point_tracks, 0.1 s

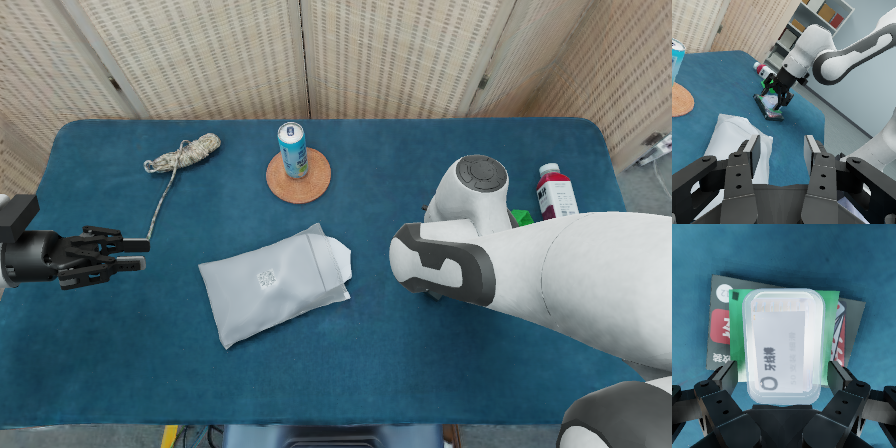R 198 59 857, 0 40 92, -48 81 -35, 80. L -310 46 628, 96 0 28, 24 51 -83, 40. Camera 858, 0 -40 -92
0: (443.9, 230.3, 0.747)
1: (439.1, 232.8, 0.875)
2: (420.4, 272.2, 0.840)
10: (45.1, 256.0, 0.595)
11: (131.9, 265.5, 0.603)
12: (138.3, 243.5, 0.653)

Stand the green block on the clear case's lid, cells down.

0: (444.0, 229.8, 0.745)
1: (439.2, 232.5, 0.873)
2: (420.5, 271.8, 0.838)
10: (45.1, 256.0, 0.595)
11: (131.9, 265.6, 0.603)
12: (138.3, 243.5, 0.653)
